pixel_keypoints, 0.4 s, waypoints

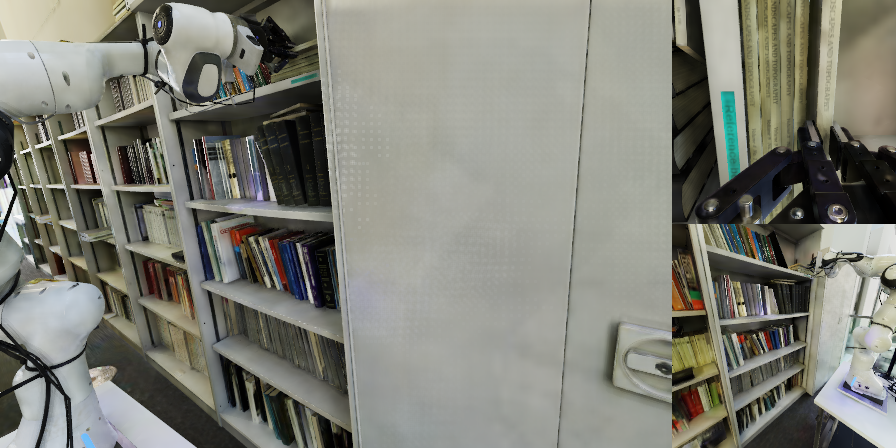R -113 -455 864, 62 -25 74, -10 -97 -24, 13. Camera 621, -9 -97 -22

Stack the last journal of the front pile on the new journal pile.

R423232502459249500458236503
